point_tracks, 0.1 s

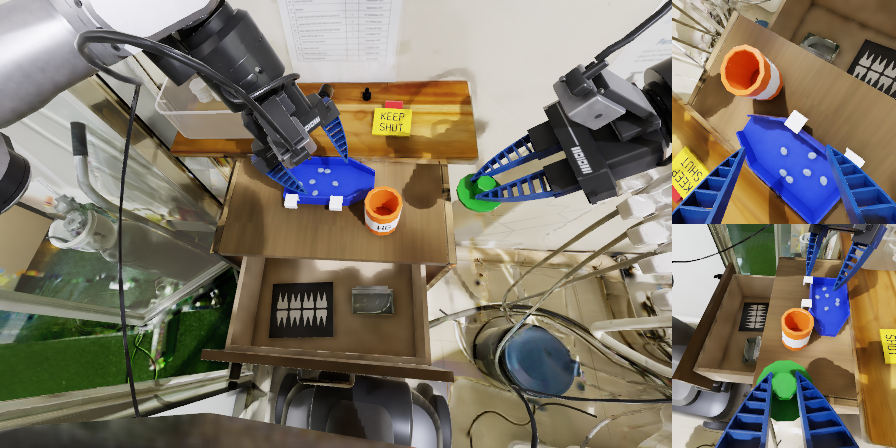R 195 -49 370, -71 33 63, -6 -91 41, 22. L -24 -87 464, 49 55 68, -80 60 9, 79. Camera 444, -9 -40 -91
0: (605.1, 139.0, 0.295)
1: (489.9, 200.6, 0.362)
2: (481.2, 173.1, 0.379)
10: (274.8, 110.6, 0.382)
11: (297.6, 189.3, 0.468)
12: (345.6, 152.0, 0.459)

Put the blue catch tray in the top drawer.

0: (605.3, 139.2, 0.295)
1: (487.7, 193.3, 0.366)
2: (483.5, 180.2, 0.374)
10: (270.2, 106.7, 0.378)
11: (286.4, 182.3, 0.476)
12: (338.4, 151.4, 0.463)
